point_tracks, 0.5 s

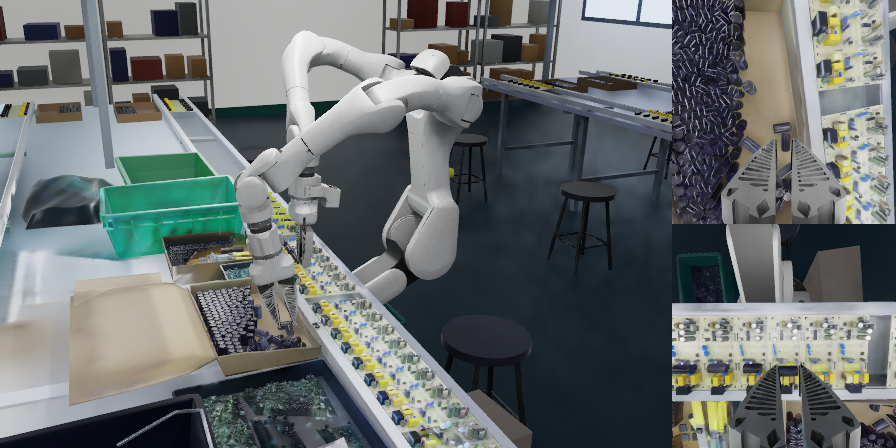R -88 97 1897, -3 95 31, 35 31 -89, 34. L -120 224 1650, 20 90 38, 96 -26 12, 26. Camera 826, 0 -94 -34
0: (304.7, 217.7, 1.860)
1: (300.8, 256.2, 1.921)
2: (306.9, 263.2, 1.873)
10: (273.4, 274.4, 1.604)
11: (294.7, 316.0, 1.653)
12: (275.8, 321.5, 1.647)

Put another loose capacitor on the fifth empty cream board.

0: (304.4, 219.5, 1.862)
1: (300.8, 258.1, 1.922)
2: (306.4, 264.6, 1.878)
10: (275.2, 279.5, 1.606)
11: (296.8, 321.0, 1.654)
12: (277.6, 326.6, 1.648)
